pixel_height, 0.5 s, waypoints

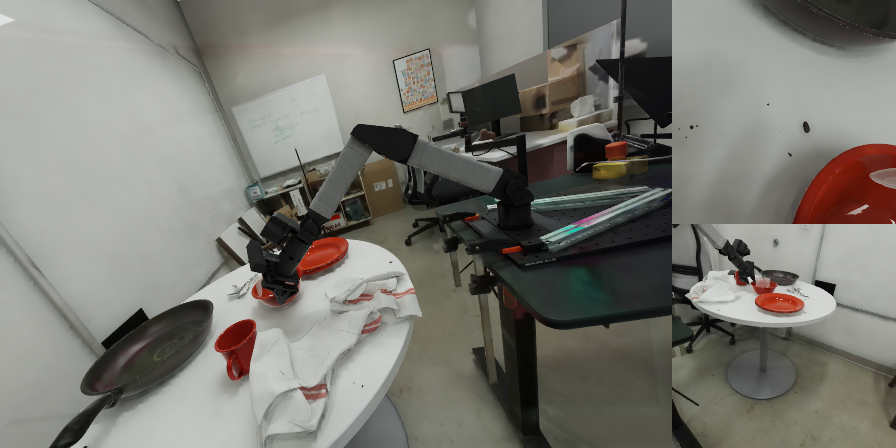R -271 335 565, -78 63 -1, -31 -37 88, 44. Camera 391, -10 30 95, 95 30 0

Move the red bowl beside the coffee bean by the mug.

R280299042499500501501
